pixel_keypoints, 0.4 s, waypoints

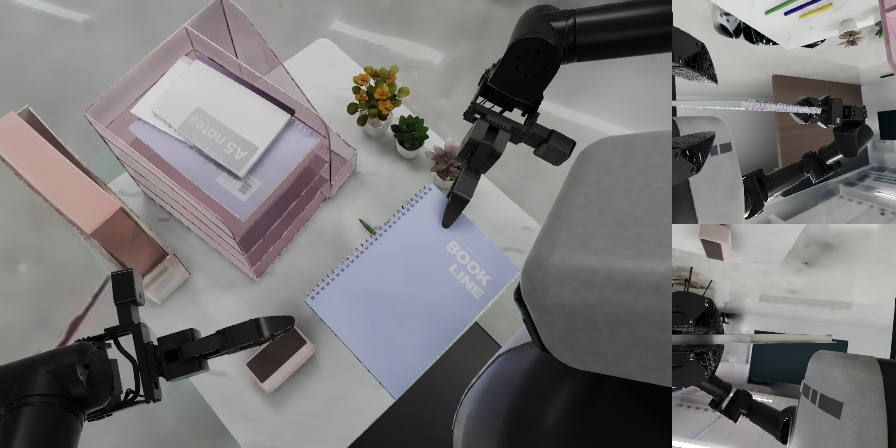R 163 -3 765, -45 84 -29, 9 -29 -95, 9. L -65 134 696, 95 -26 17, 10 -28 -95, 47. Camera 970, 0 -38 -92

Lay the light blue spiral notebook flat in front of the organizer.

R637393494605494489609488500 L363689500452645503451652497
